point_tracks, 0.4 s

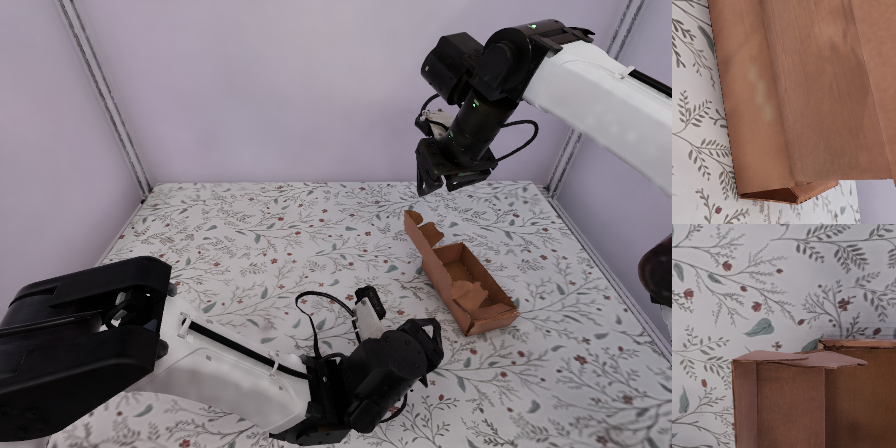R 165 -61 583, -12 48 87, 96 -16 23, 52. L 139 167 551, 61 -25 75, 47 -64 -61, 39. Camera 578, -2 -77 -64
0: (469.0, 136.4, 0.480)
1: (416.4, 190.3, 0.575)
2: (455.6, 184.3, 0.592)
10: (386.3, 375.3, 0.462)
11: (437.8, 322.2, 0.533)
12: (413.9, 339.6, 0.569)

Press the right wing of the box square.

0: (469.0, 136.4, 0.480)
1: (416.5, 190.3, 0.575)
2: (455.5, 184.3, 0.592)
10: (352.1, 383.0, 0.431)
11: (411.3, 326.2, 0.504)
12: (387.6, 343.9, 0.539)
